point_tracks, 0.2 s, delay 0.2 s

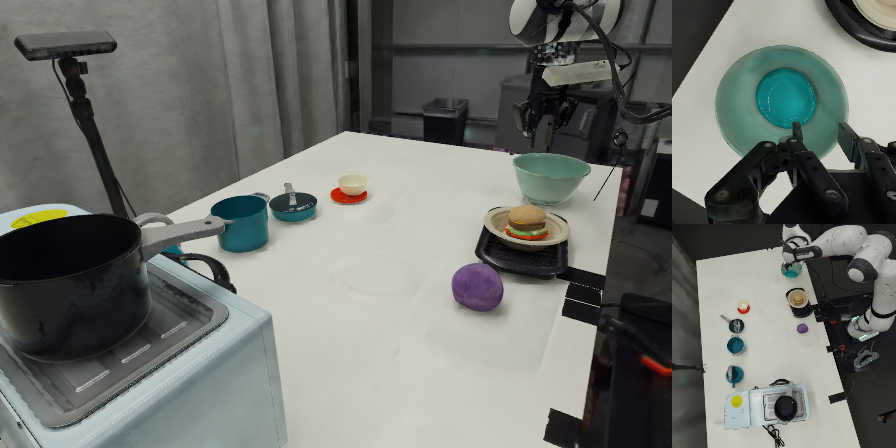R 458 -185 958, 8 87 48, -99 13 -9, 40. Camera 441, -4 -89 -46
0: (548.4, 86.9, 0.901)
1: (552.4, 140.2, 0.961)
2: (527.0, 143.4, 0.956)

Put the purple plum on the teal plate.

0: (537.2, 100.1, 0.793)
1: (550.5, 156.3, 0.864)
2: (506.6, 166.5, 0.835)
